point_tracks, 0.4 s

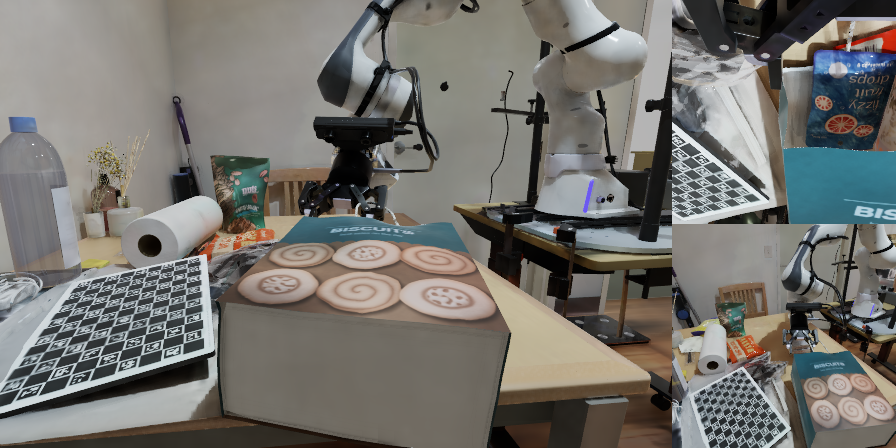R -2 11 567, -21 72 -66, 97 8 -22, 77. Camera 230, -1 -98 -21
0: (348.9, 181.6, 0.647)
1: (304.3, 228.7, 0.578)
2: (365.7, 234.3, 0.557)

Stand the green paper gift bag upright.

0: (334.6, 184.3, 0.652)
1: (289.3, 230.1, 0.579)
2: (349.7, 234.9, 0.559)
